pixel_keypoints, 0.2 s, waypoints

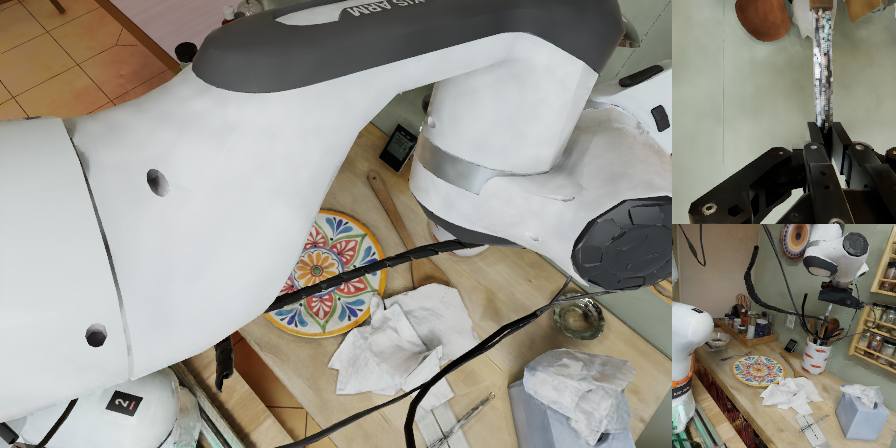R 253 -162 545, 23 -51 83, -95 -28 10, 13. Camera 824, 1 -49 -87

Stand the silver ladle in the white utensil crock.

R724353509715308509699302507
